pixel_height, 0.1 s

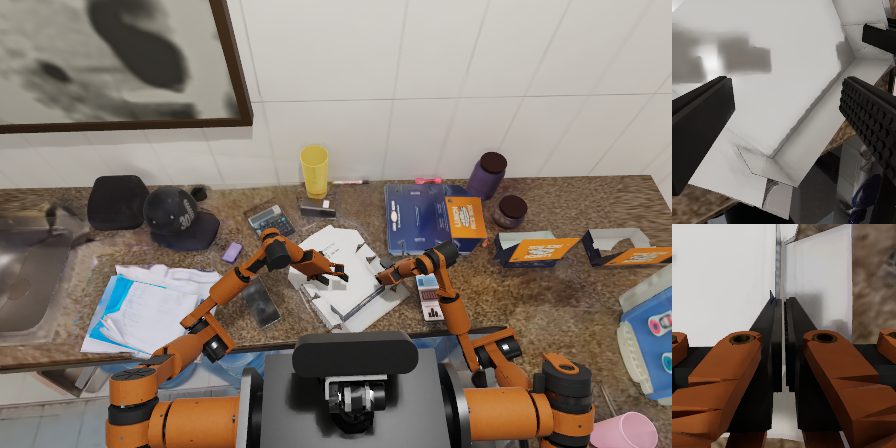R 132 1202 548, -24 91 32, 80 0 60, 2. L -8 1166 518, 51 86 2, 86 -51 -7, 63. Camera 1257, -1 85 53, 100 1 0

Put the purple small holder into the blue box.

R382276053500500500498 L319274097509513507503
